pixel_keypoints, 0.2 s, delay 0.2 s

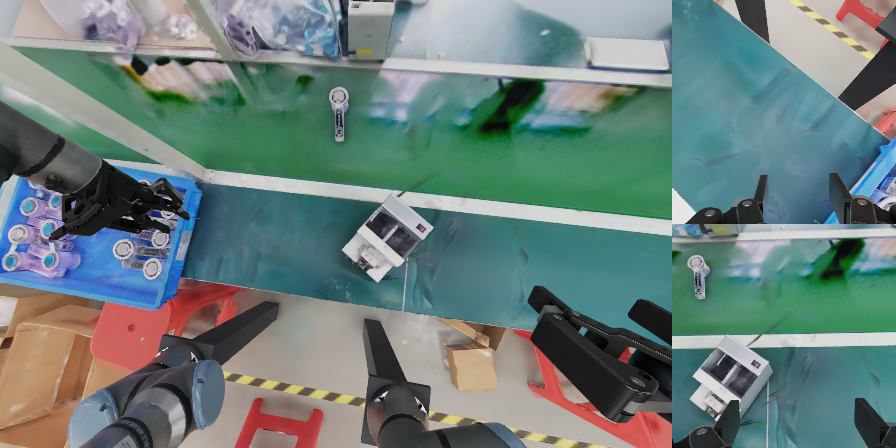R 237 72 214, 12 -34 93, 99 13 -8, 88. L -364 -4 504, 26 43 86, -83 56 -3, 50. Camera 654, -7 -14 -99

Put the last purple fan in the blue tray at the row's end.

R912863500684599501809626499 L366449398388503430418494422
